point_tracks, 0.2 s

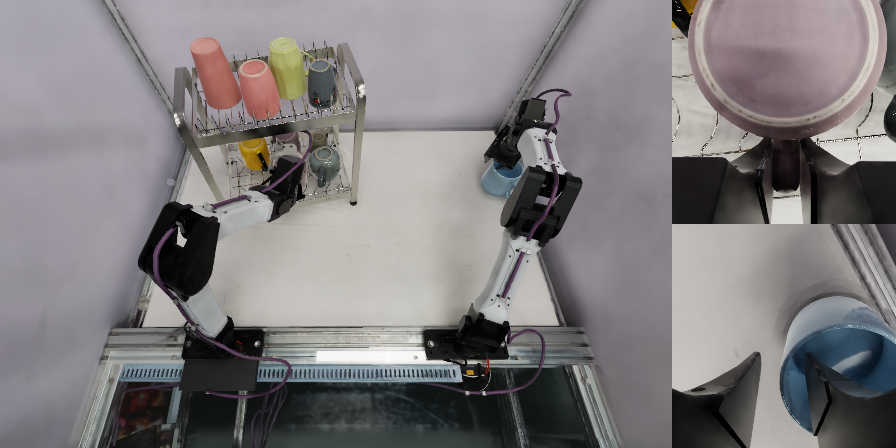R 500 -198 985, 21 -4 98, 82 55 -15, 37. L -135 -111 935, -7 -42 90, 100 -8 4, 16. Camera 848, -2 -50 -87
0: (506.4, 154.6, 0.868)
1: (485.8, 156.8, 0.989)
2: (502.0, 166.0, 0.981)
10: (288.3, 201.4, 0.827)
11: (296.9, 186.7, 0.936)
12: (285.0, 187.6, 0.934)

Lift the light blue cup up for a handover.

0: (507.0, 154.1, 0.867)
1: (486.2, 156.1, 0.988)
2: (502.7, 165.6, 0.980)
10: (287.6, 201.0, 0.825)
11: (293.2, 187.6, 0.935)
12: (286.6, 188.1, 0.934)
